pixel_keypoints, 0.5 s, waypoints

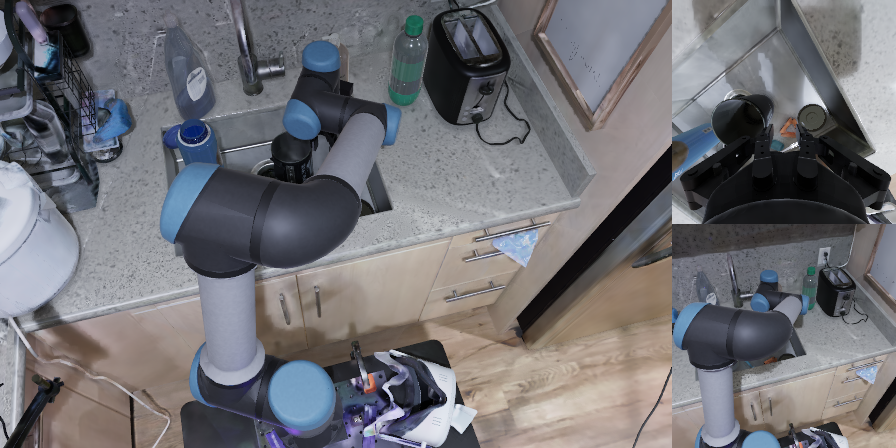R -30 -191 1294, 0 49 87, 94 30 -17, 36. Camera 1251, 0 -49 -87

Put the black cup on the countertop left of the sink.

R469325499462373497481377501
